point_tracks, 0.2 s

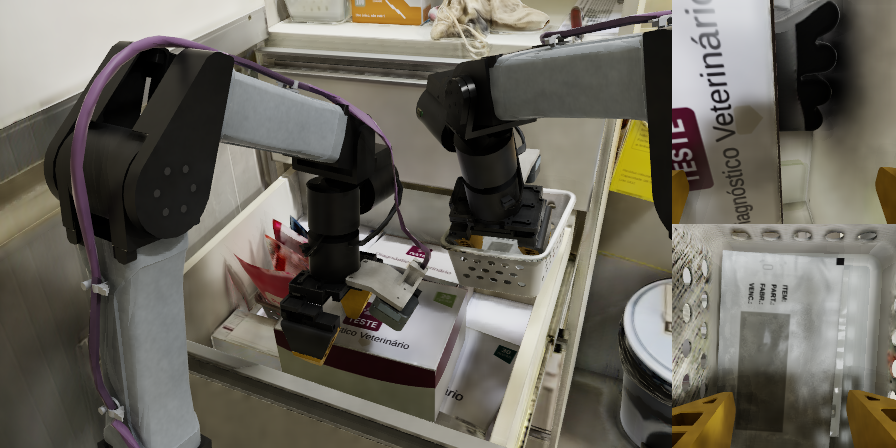R 204 26 712, 32 60 73, 87 11 -47, 52. L 1 128 695, 2 91 42, -43 39 -82, 93. Camera 239, -9 -84 -54
0: (491.1, 181.1, 0.624)
1: (474.4, 241.5, 0.729)
2: (534.1, 249.3, 0.695)
10: (333.9, 241.5, 0.645)
11: (314.8, 359.2, 0.649)
12: (355.4, 308.0, 0.742)

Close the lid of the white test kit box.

0: (488.0, 173.4, 0.639)
1: (458.1, 227.0, 0.754)
2: (538.7, 239.0, 0.710)
10: (332.7, 247.8, 0.649)
11: (313.8, 365.1, 0.652)
12: (353.2, 313.8, 0.745)
